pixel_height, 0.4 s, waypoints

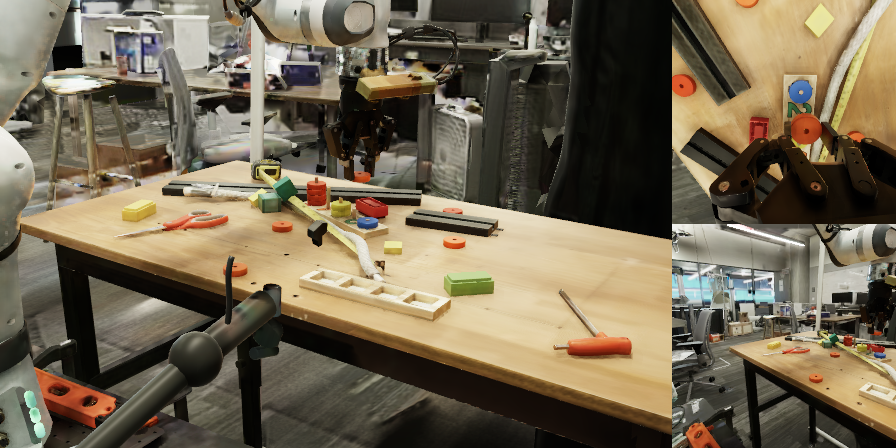R 42 334 1345, 0 100 2, -82 2 -57, 35. Camera 437, 0 30 95, 100 0 0

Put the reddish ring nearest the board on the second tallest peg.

R331168093497502501477
